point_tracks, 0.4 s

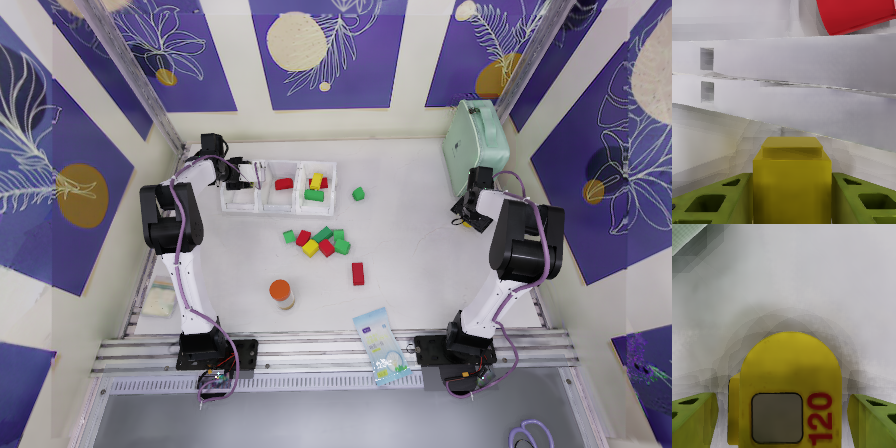R 433 -21 972, 33 16 93, 70 62 -36, 60. L -293 -162 1033, 33 -5 94, 5 100 4, 32. Camera 853, -1 -51 -86
0: (473.8, 209.8, 0.860)
1: (460.0, 209.8, 0.986)
2: (481.2, 225.1, 0.958)
10: (226.7, 172.7, 0.920)
11: (250.8, 184.2, 1.034)
12: (249.9, 168.7, 1.032)

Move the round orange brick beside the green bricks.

0: (474.4, 208.3, 0.859)
1: (464.5, 210.4, 0.980)
2: (480.1, 221.0, 0.958)
10: (228.0, 175.2, 0.930)
11: (251.8, 187.8, 1.045)
12: (250.6, 168.8, 1.042)
